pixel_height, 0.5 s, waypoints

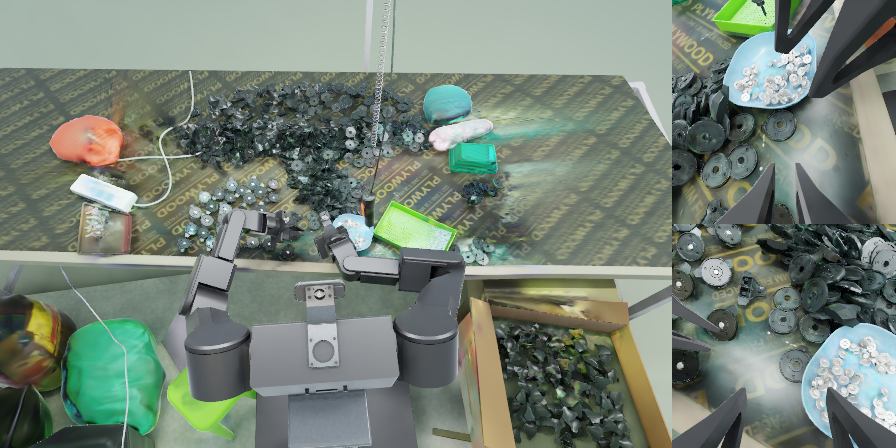R -50 1174 615, -29 70 65, 91 -1 41, 54. L -135 1186 636, 79 60 12, -3 24 -97, 13. Camera 1278, -2 87 49, 100 2 0

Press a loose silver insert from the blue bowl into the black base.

R371255121503491503501 L330232066541519527501
